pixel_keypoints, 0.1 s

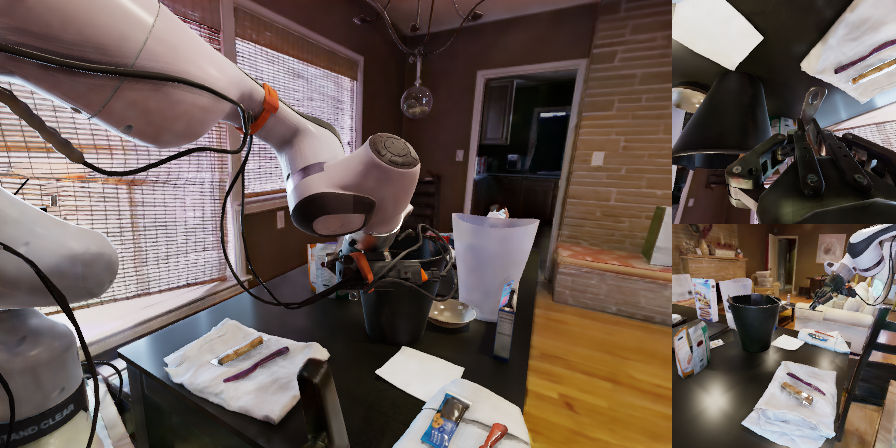R 34 116 684, -11 61 78, -99 0 -14, 14. Camera 533, 1 -98 -22

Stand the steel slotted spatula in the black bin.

R534529488529575492520577494
